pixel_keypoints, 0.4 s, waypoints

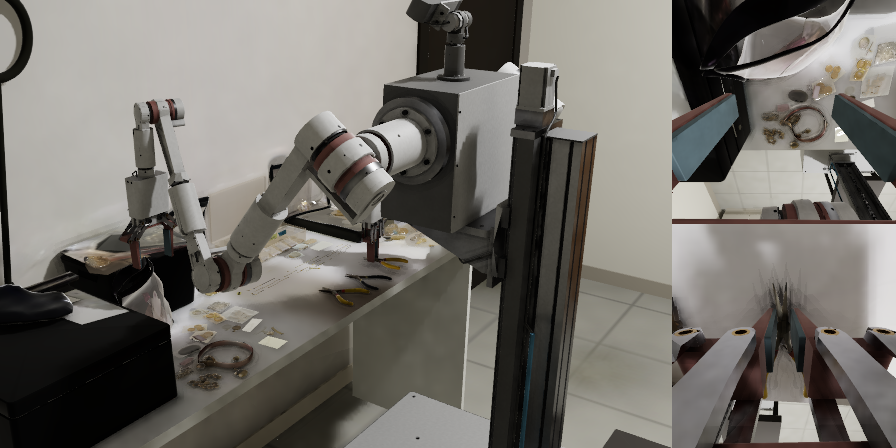R 101 86 2210, 0 94 34, 51 -30 81, 12. L -385 80 1695, 0 94 33, 60 -27 75, 78. Camera 865, 0 -94 -34

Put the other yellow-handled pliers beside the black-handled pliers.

R537490501532556497541547505
